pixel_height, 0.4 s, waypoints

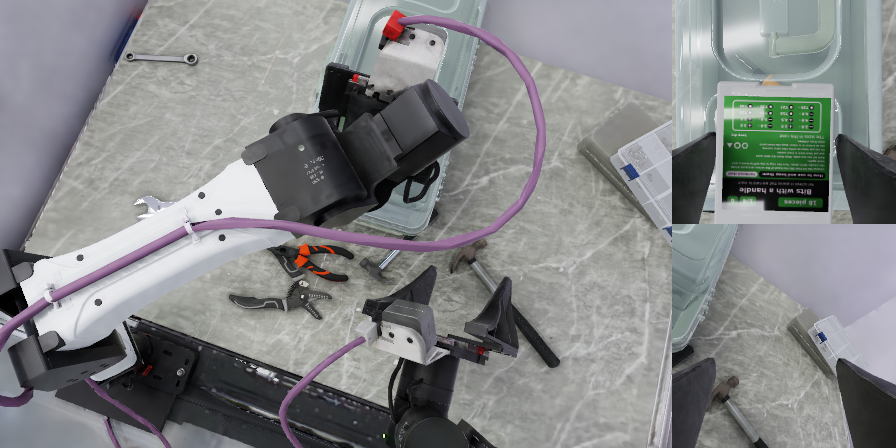R 158 517 44, 28 1 96, 74 -64 -21, 89. L 60 508 230, 23 64 73, 95 0 -30, 88. Camera 763, 1 98 21, 100 -1 0

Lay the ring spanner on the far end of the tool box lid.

R464280246 L368126293500500502501
